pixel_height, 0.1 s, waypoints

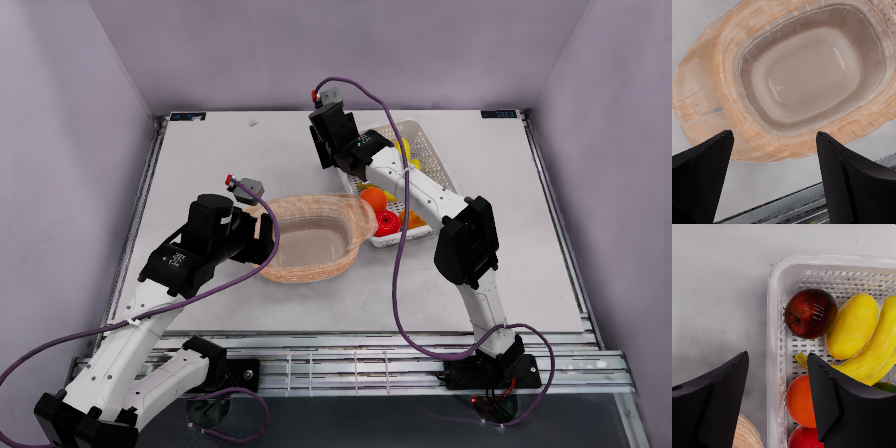R -9 767 650, -13 60 79, 95 -16 27, 48. L -182 760 406, 30 65 69, 94 -7 -35, 70. Camera 959, -2 86 50, 100 2 0

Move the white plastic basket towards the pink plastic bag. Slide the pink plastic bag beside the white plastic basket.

R333151173497500485501 L265242204500522509499
